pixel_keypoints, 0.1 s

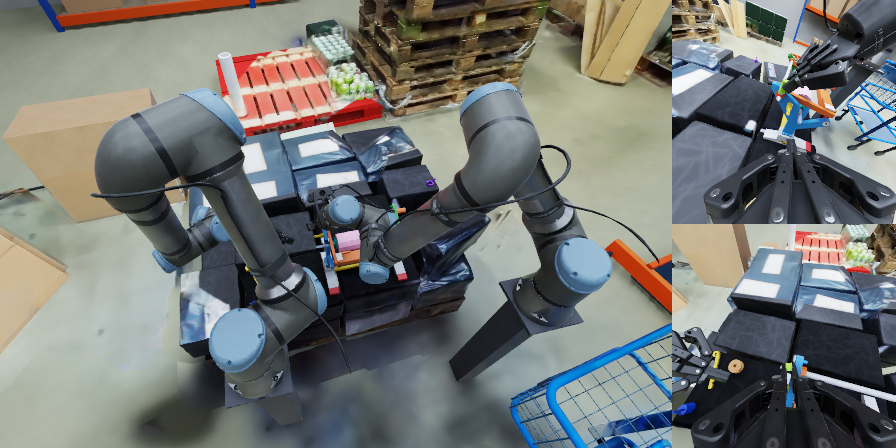R -55 -5 1161, -26 9 96, 89 -38 27, 9. L -160 58 1153, 81 24 54, 37 51 -78, 0. Camera 1146, -1 -61 -79

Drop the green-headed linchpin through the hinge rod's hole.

R492493500482499502487497499
